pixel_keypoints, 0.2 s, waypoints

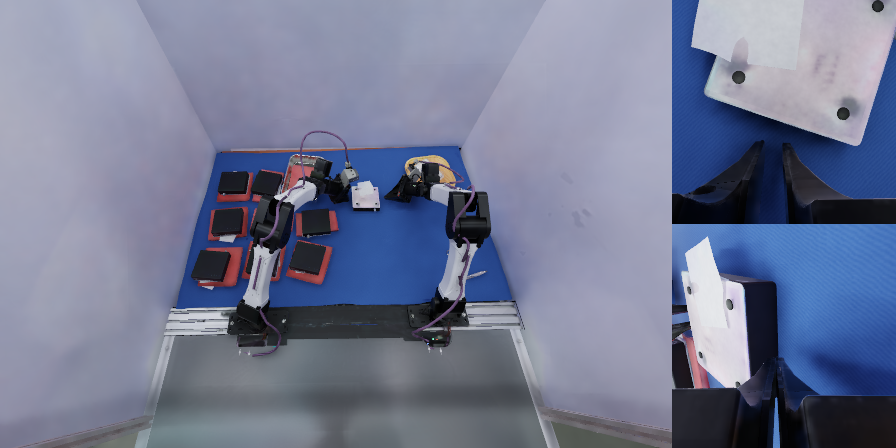R 216 -118 1107, -68 -12 72, 64 37 67, 0. L 45 -112 1106, 76 6 64, 35 80 -49, 12. Camera 955, 0 -47 -88

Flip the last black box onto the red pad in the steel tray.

R576460500549456500551460500 L489453498512462501510457496
